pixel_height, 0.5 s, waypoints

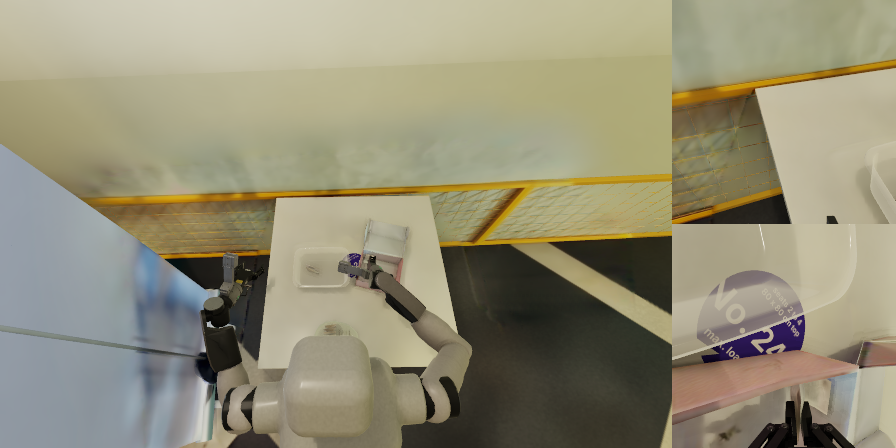R 131 1165 457, -3 82 58, 21 -56 80, 4. L -346 1074 411, 18 56 81, 98 -2 -21, 70. Camera 1227, -1 87 49, 100 1 0

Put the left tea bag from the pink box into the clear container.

R368254180497498510496
